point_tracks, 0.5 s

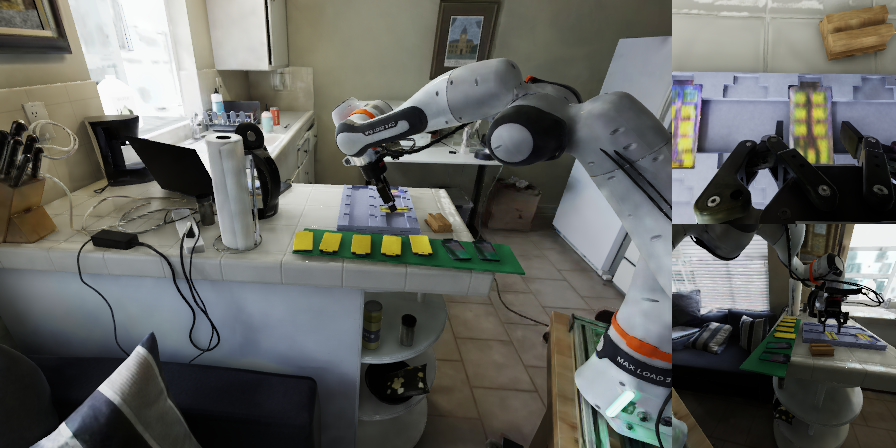R 180 -61 1055, 48 80 36, -8 45 -89, 64. Camera 460, 1 -89 -45
0: (376.1, 172.6, 1.012)
1: (391.8, 199.7, 1.093)
2: (393.7, 210.2, 1.018)

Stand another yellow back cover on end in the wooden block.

0: (375.9, 175.5, 1.016)
1: (391.5, 202.5, 1.096)
2: (393.2, 213.1, 1.022)
